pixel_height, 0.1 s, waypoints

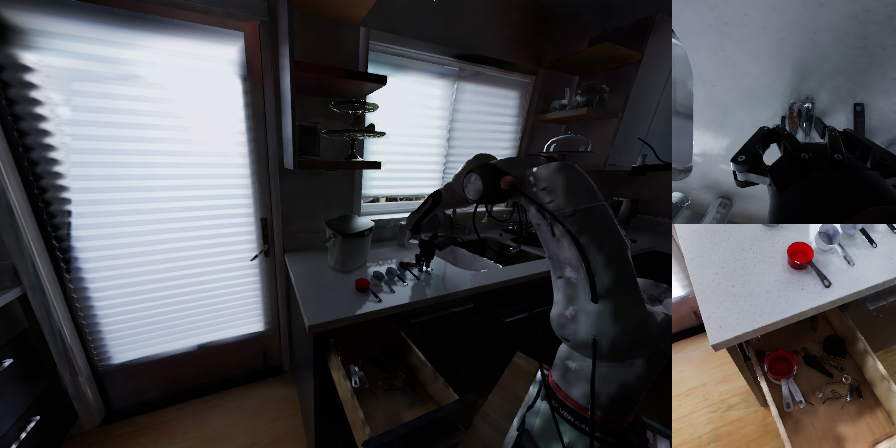R 447 511 1001, 4 100 4, -79 5 -61, 56. Camera 525, 0 27 96, 100 -1 0

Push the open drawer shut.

R424265034501501500499
